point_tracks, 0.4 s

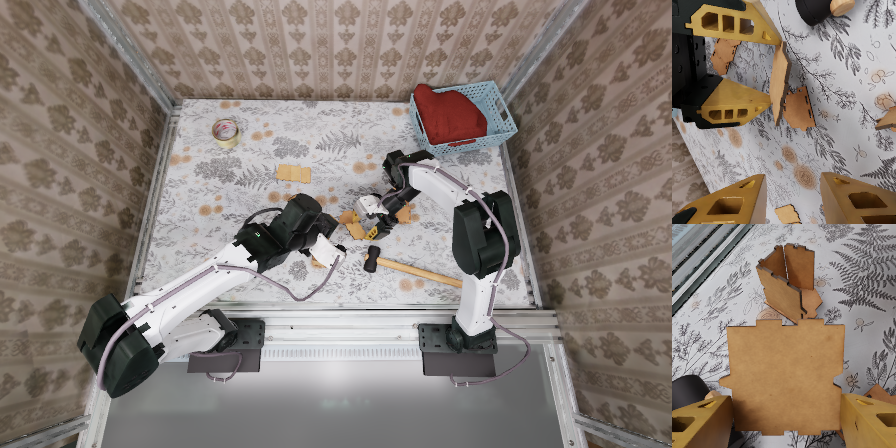R 72 11 806, -67 61 42, -48 -79 38, 52. L -16 16 738, 52 -9 85, -50 77 39, 27. Camera 850, 1 -33 -94
0: (395.3, 199.6, 0.756)
1: (369.2, 238.4, 0.792)
2: (355.7, 217.7, 0.820)
10: (299.6, 236.3, 0.637)
11: (325.1, 237.6, 0.748)
12: (334.4, 223.2, 0.729)

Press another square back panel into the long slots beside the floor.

0: (400.0, 199.9, 0.727)
1: (369.5, 237.6, 0.762)
2: (357.3, 218.8, 0.781)
10: (308.0, 242.2, 0.635)
11: (337.9, 238.7, 0.739)
12: (349.2, 228.3, 0.710)
